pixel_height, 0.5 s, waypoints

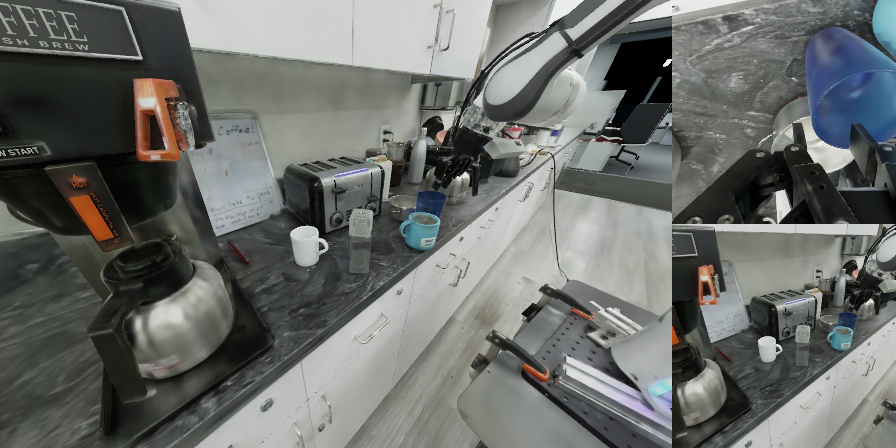R 313 223 631, -24 94 26, -85 -8 -52, 38. Camera 368, -1 49 87, 100 2 0

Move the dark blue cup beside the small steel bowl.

R438200097500500499489
